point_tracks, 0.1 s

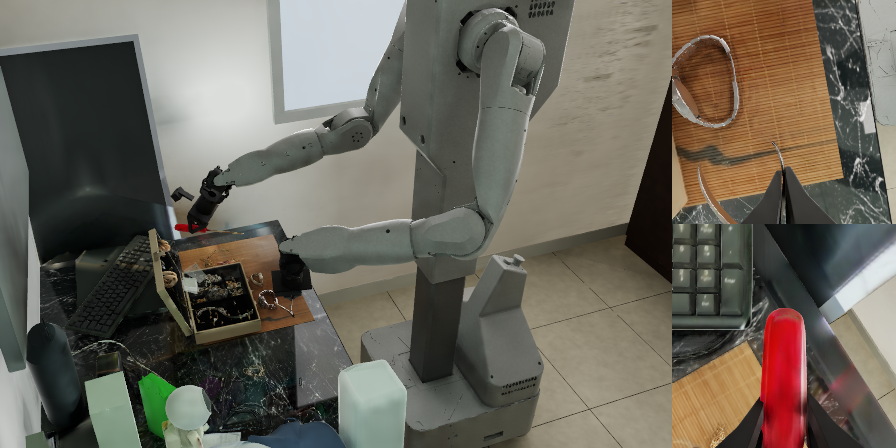R -448 12 2154, -49 65 58, 20 -56 81, 24. L -122 198 1886, -5 58 81, 99 -9 12, 3. Base. Camera 1304, 0 -83 -56
0: (207.9, 201.9, 2.085)
1: (190.7, 231.6, 2.136)
2: (195.9, 223.8, 2.171)
10: (291.4, 273.4, 1.788)
11: (295.8, 295.7, 1.887)
12: (287.6, 296.6, 1.884)
base: (0.000, 0.000, 0.000)

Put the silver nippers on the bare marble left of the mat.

0: (207.9, 201.9, 2.084)
1: (192.1, 229.5, 2.146)
2: (194.5, 225.9, 2.162)
10: (292.4, 274.2, 1.782)
11: (296.1, 296.5, 1.881)
12: (288.8, 297.3, 1.879)
